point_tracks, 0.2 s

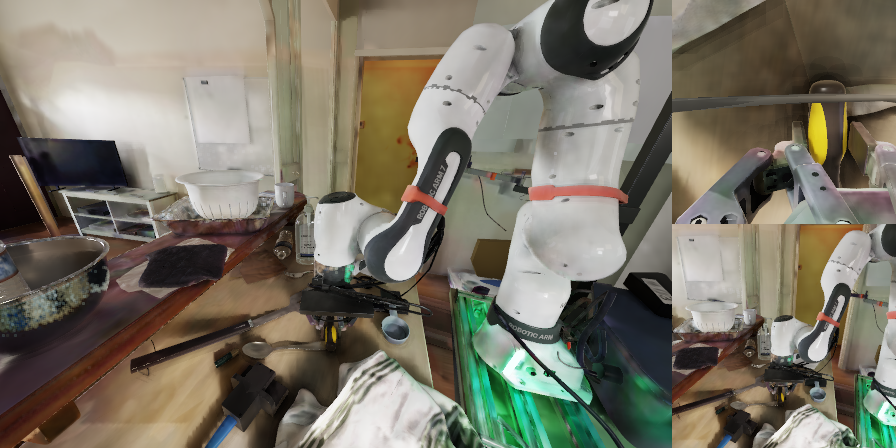R -13 266 547, -5 93 37, -100 -5 0, 38. Camera 473, 4 -93 -38
0: (333.0, 292.8, 0.502)
1: (342.6, 333.0, 0.547)
2: (318.8, 331.7, 0.547)

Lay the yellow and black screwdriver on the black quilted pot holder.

0: (332.7, 293.2, 0.504)
1: (342.4, 333.2, 0.549)
2: (318.4, 332.0, 0.549)
